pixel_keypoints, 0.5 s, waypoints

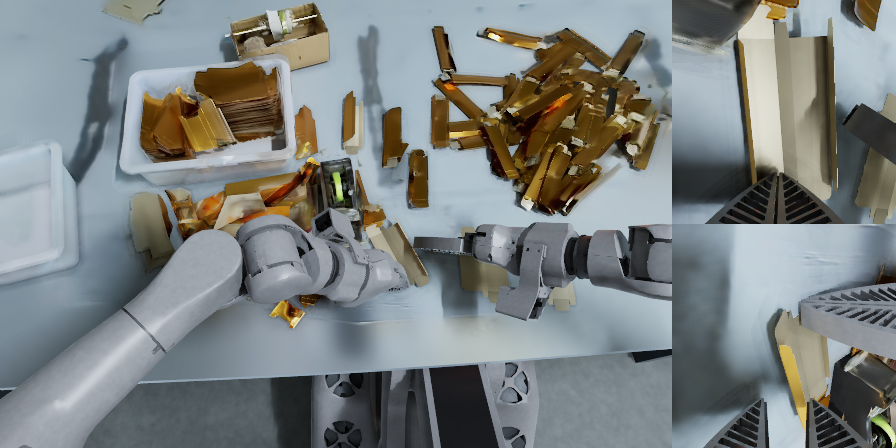R 159 35 765, -66 -4 75, -74 -16 -66, 27. L 115 102 762, 56 19 81, 77 -49 -41, 0. Camera 748, -1 -42 -91

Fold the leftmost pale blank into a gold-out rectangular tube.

R654546493597539492582535496 L531577500571586498562592499
